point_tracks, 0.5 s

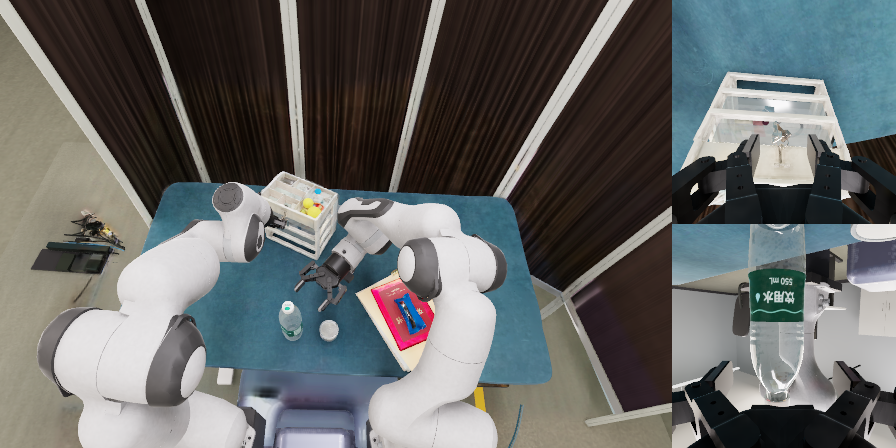R -81 221 1136, -64 70 -32, 76 55 -33, 85. L -192 -5 1161, 13 16 98, -93 -31 17, 42. Camera 1229, 2 -54 -84
0: (334.7, 269.2, 1.174)
1: (295.2, 288.3, 1.153)
2: (321.7, 310.5, 1.119)
10: (258.9, 215.0, 1.044)
11: (262.5, 219.2, 1.166)
12: (281.3, 225.7, 1.156)

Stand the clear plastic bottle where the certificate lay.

0: (335.2, 269.2, 1.167)
1: (295.5, 288.4, 1.148)
2: (322.0, 310.8, 1.112)
10: (258.9, 215.0, 1.044)
11: (262.5, 219.2, 1.166)
12: (281.2, 225.6, 1.156)
